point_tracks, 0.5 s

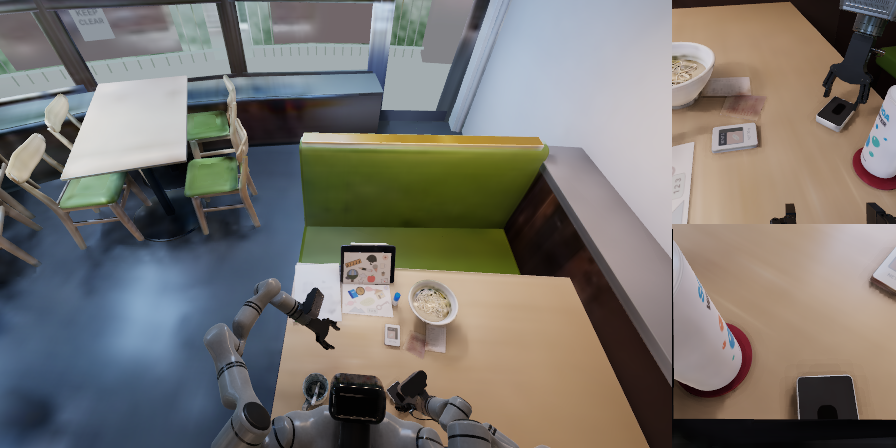R 250 629 1111, -22 39 90, 84 -40 37, 65. L -10 414 1132, 66 62 43, -29 73 -62, 64. Camera 1288, 2 -64 -76
0: (420.9, 403.7, 1.003)
1: (396.4, 406.5, 1.095)
2: (414.3, 392.1, 1.127)
10: (310.7, 321.2, 1.080)
11: (329.9, 348.5, 1.105)
12: (336.7, 326.4, 1.158)

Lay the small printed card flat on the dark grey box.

0: (416.1, 382.6, 1.036)
1: (391.9, 383.3, 1.133)
2: (412.1, 375.0, 1.158)
10: (310.7, 321.2, 1.080)
11: (329.9, 348.7, 1.105)
12: (336.8, 326.2, 1.158)
